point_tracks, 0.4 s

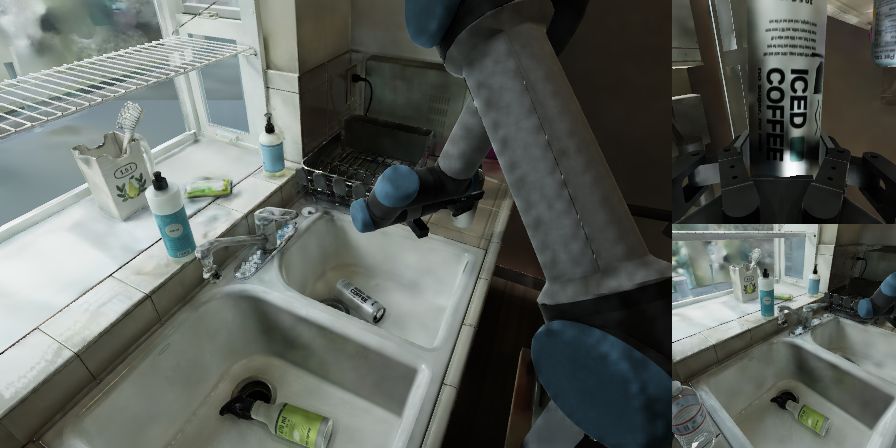R 323 -89 923, 93 -25 28, -37 -63 68, 55. Camera 672, 0 -79 -62
0: (426.9, 198.9, 0.889)
1: (479.3, 196.4, 0.897)
2: (460.3, 178.8, 0.948)

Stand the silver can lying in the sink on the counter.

0: (441.0, 185.8, 0.948)
1: (483.1, 173.1, 0.979)
2: (459.1, 162.1, 1.025)
